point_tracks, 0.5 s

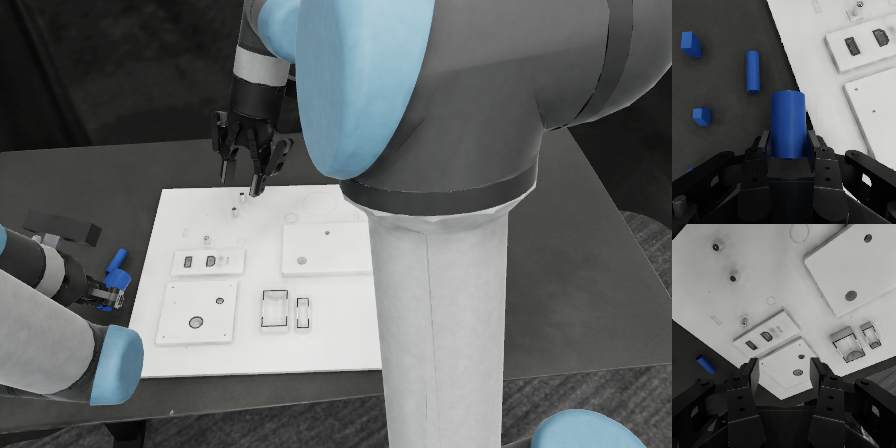R -142 -68 836, -23 88 42, 84 40 -36, 46. L -349 109 821, 11 30 95, 96 20 -18, 31. Camera 726, 0 -68 -74
0: (256.0, 102.7, 0.785)
1: (226.0, 171.5, 0.848)
2: (259.7, 187.4, 0.824)
10: (54.0, 280.8, 0.708)
11: (117.2, 300.7, 0.817)
12: (87.0, 293.2, 0.826)

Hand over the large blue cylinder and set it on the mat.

0: (256.0, 102.7, 0.785)
1: (226.0, 171.5, 0.848)
2: (259.8, 187.4, 0.824)
10: (34.5, 299.8, 0.698)
11: (90.6, 315.1, 0.810)
12: (78.3, 312.6, 0.813)
